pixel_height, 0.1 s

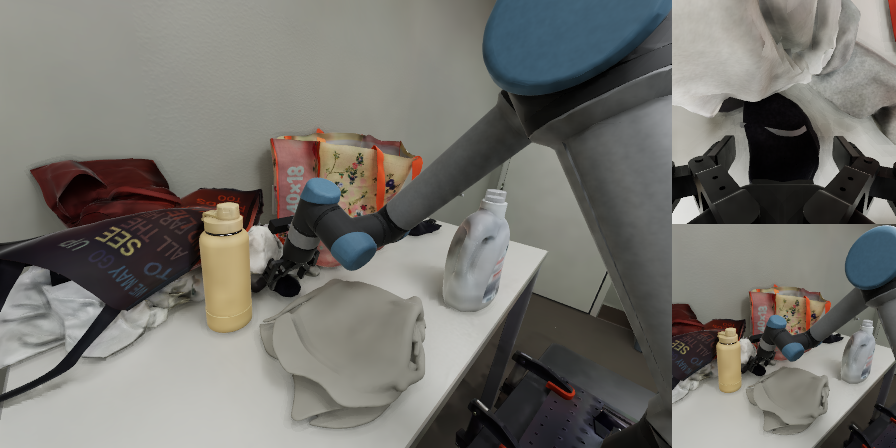R -105 369 615, -29 91 30, 71 0 70, 85. Camera 400, 2 31 95, 100 -7 0

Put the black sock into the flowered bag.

R285281027500500500501
